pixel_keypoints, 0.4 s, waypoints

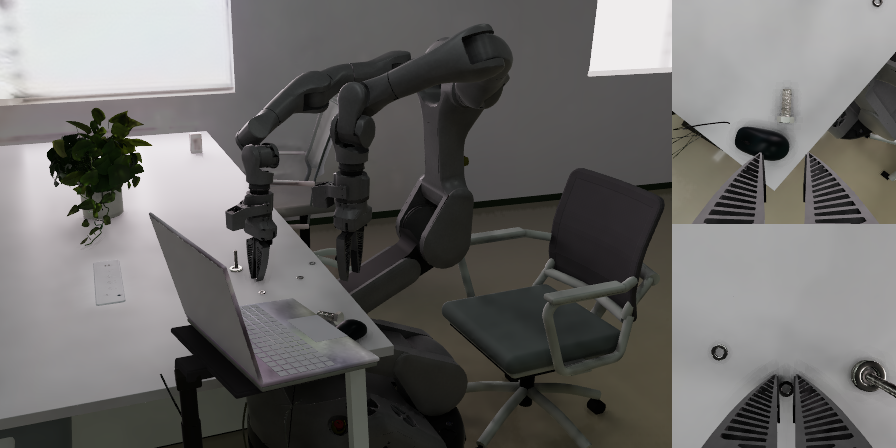R -220 142 1951, -5 95 30, -64 -26 72, 17. L 33 109 1642, 0 94 35, 50 -30 81, 46. Camera 817, 0 -94 -34

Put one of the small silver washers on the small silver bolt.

R415472511413535510409530508 L514498500521561502506578498
